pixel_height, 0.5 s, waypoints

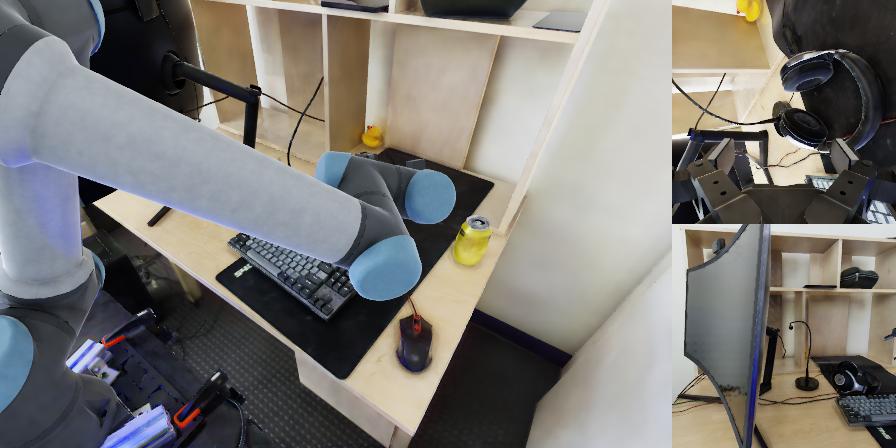R 45 422 610, -30 50 82, 15 87 -47, 85. Camera 625, -1 66 75, 100 1 0

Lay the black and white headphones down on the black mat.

R360184212500500498499
